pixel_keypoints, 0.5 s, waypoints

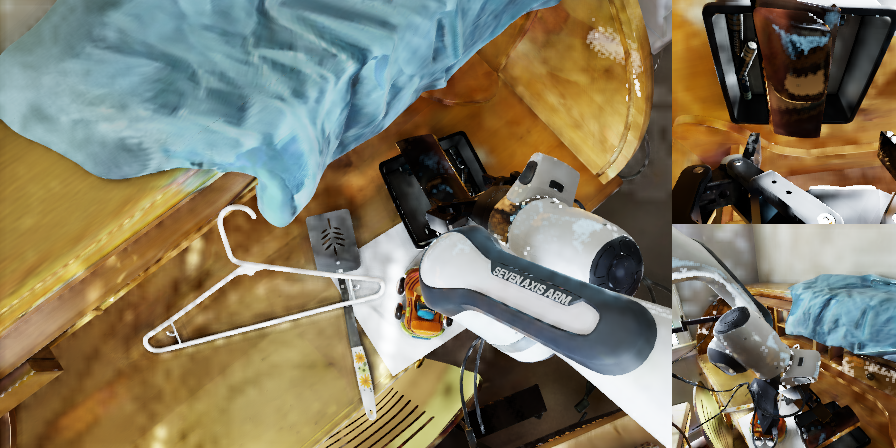R 191 -51 849, -24 -29 93, -91 40 -11, 81. Camera 968, 0 -23 -97

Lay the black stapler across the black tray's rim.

R662480499650431499595467500
